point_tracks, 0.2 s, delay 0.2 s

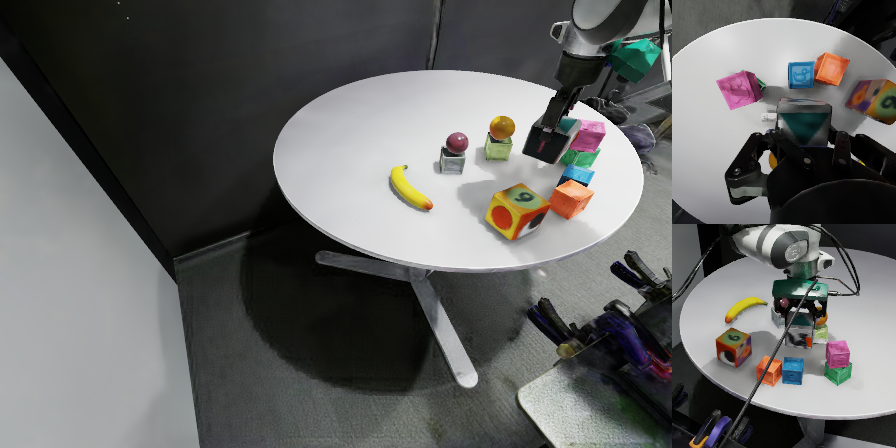R 478 -205 717, 9 69 72, -69 56 -46, 75. Camera 533, -8 -70 -71
0: (575.8, 76.2, 0.632)
1: (559.9, 122.5, 0.739)
2: (543.4, 140.9, 0.696)

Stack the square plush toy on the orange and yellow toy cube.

0: (587.6, 49.5, 0.524)
1: (566.6, 113.6, 0.619)
2: (548.9, 123.3, 0.601)
